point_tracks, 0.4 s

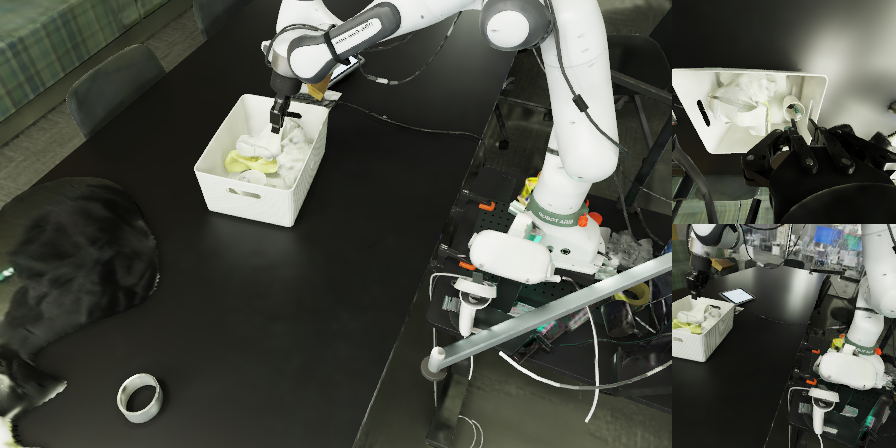R -151 -253 1343, -24 68 69, -21 66 -72, 28. Camera 1126, 0 -67 -75
0: (285.2, 85.9, 1.260)
1: (280.0, 121.3, 1.360)
2: (274.7, 131.0, 1.326)

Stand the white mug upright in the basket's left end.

0: (315.9, 86.1, 1.229)
1: (307.6, 121.8, 1.330)
2: (302.9, 131.9, 1.296)
